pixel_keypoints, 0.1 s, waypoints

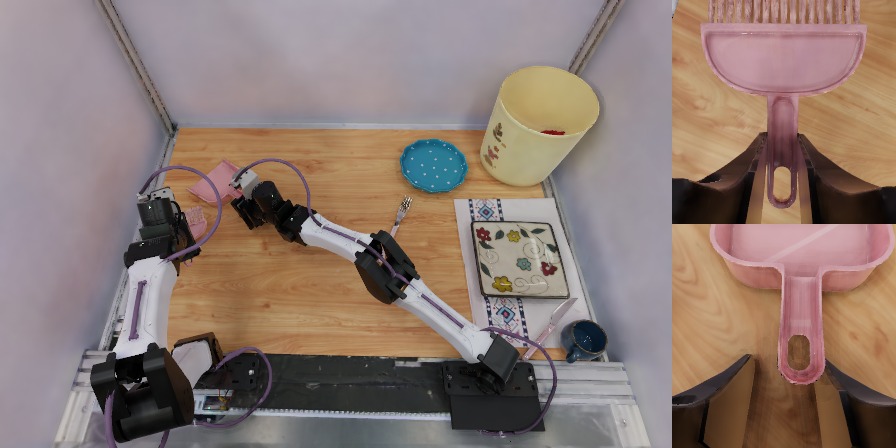R -248 -44 1128, -72 -28 64, 61 -69 39, 46. L -351 57 941, -24 -11 96, 92 -35 19, 21. Camera 966, -2 -51 -86

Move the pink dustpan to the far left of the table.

R439492487402489486422462489 L344551501355533499346538503
